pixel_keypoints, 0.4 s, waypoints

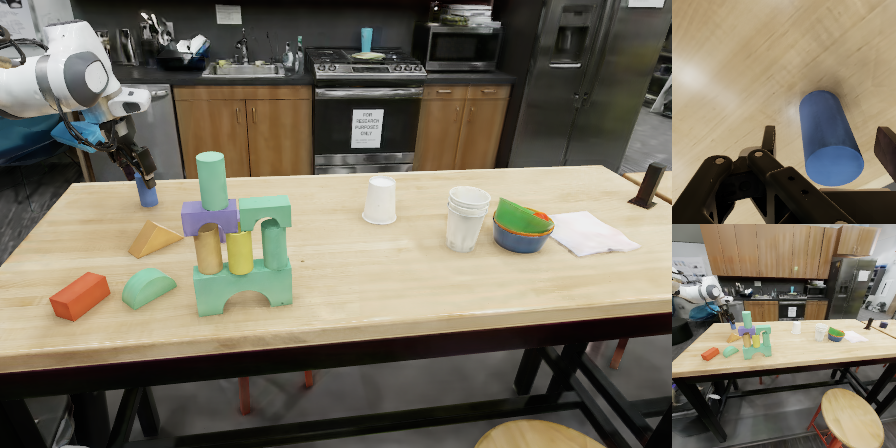R -441 -96 997, 13 76 63, -81 -29 51, 72. Camera 487, 3 -87 -50

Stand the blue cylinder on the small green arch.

R288370509323447510297430512
